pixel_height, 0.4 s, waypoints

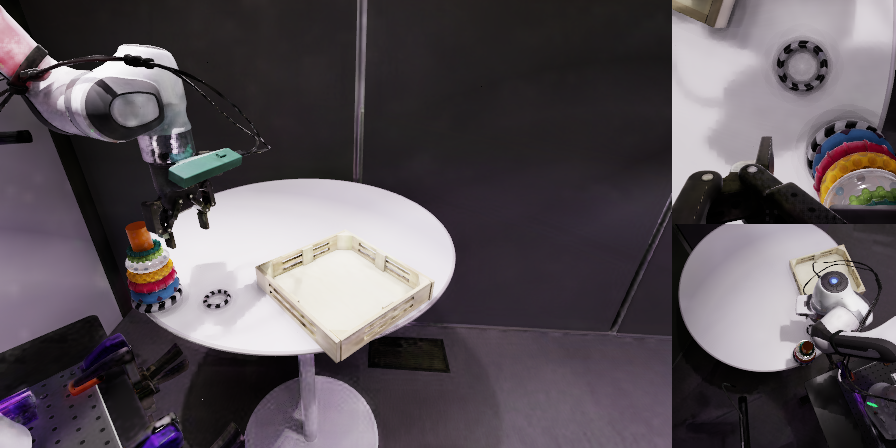R -298 363 610, 1 100 0, -47 0 -88, 82. Camera 528, 0 48 88, 100 0 0

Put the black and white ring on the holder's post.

R216290032501497501499
